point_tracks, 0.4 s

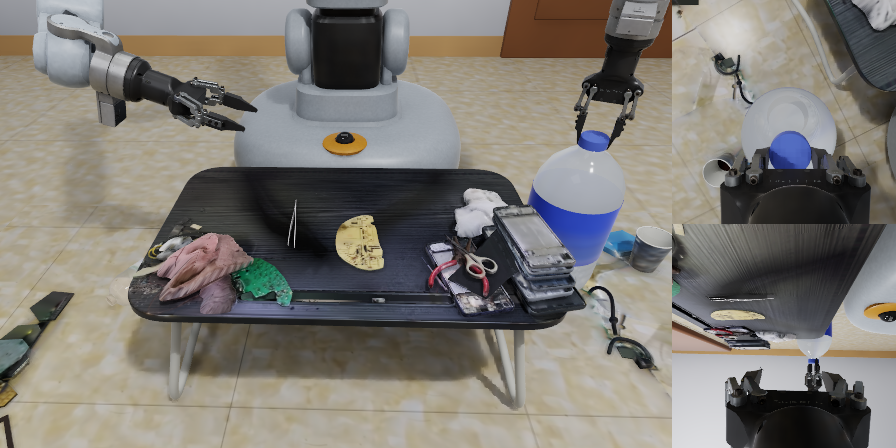R -148 -175 764, 95 31 9, 12 -59 80, 74. L 473 -152 847, 3 79 61, -87 -28 41, 49. Camera 716, -1 -81 -59
0: (176.1, 94.0, 0.753)
1: (238.7, 130.4, 0.726)
2: (254.2, 107.5, 0.801)
10: (615.7, 76.7, 0.774)
11: (573.5, 137.5, 0.861)
12: (614.5, 145.3, 0.832)

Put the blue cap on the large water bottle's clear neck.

0: (176.2, 94.1, 0.753)
1: (238.8, 130.7, 0.726)
2: (254.4, 107.5, 0.802)
10: (613.7, 80.4, 0.779)
11: (577.9, 137.0, 0.876)
12: (606.2, 151.6, 0.829)
